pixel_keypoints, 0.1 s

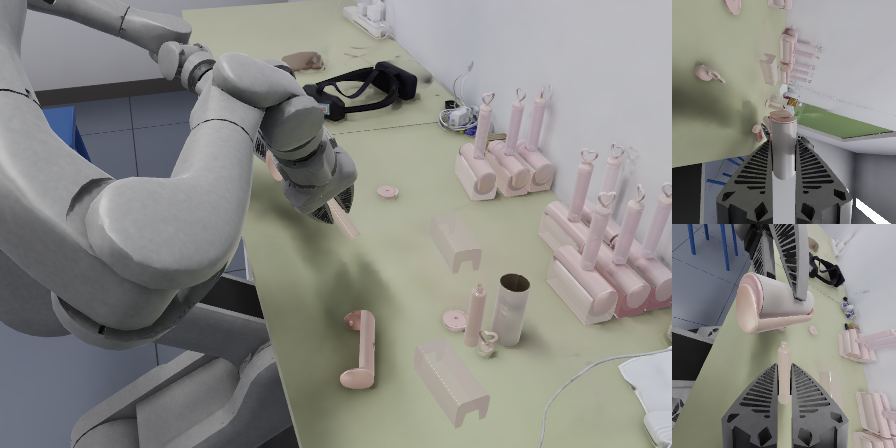R -1 -21 1040, 19 34 92, 82 -57 4, 21. L -67 -112 1064, 63 57 -53, 33 -81 -49, 41. Camera 677, 0 -82 -57

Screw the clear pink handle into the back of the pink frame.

R483433501493484501504472501 L417342500463377504455414497
